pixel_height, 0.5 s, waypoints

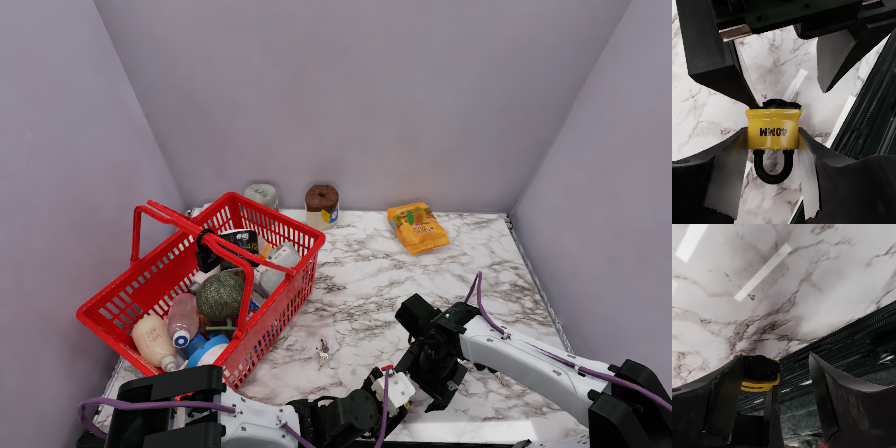R 179 759 233, 1 100 -1, 75 -2 -66, 64. L 127 759 219, 79 39 48, 52 1 -85, 44. Camera 826, 1 72 70, 100 -1 0

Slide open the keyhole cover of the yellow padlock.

R429399067498499500499 L393400067500499501486
